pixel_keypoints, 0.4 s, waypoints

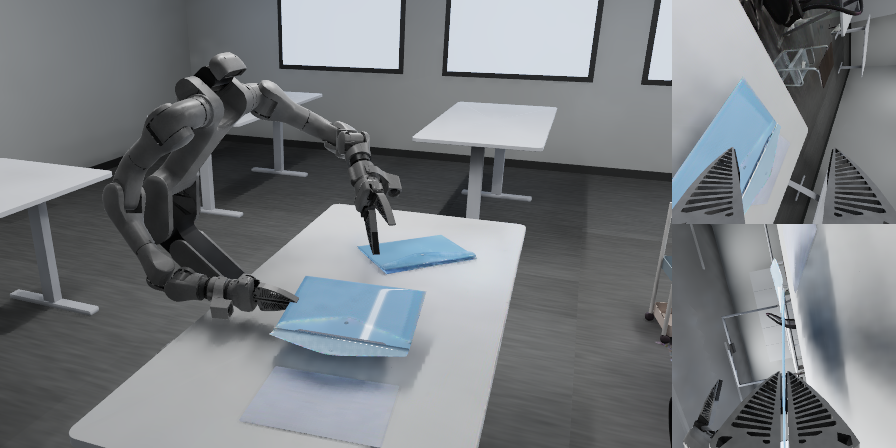R -113 205 1642, 96 10 -27, 5 86 51, 5. L 122 34 1610, 20 80 -56, 25 -60 -76, 118. Camera 838, 0 -94 -34

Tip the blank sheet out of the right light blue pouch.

R416606500457612501458618500 L536466500556495498539543502
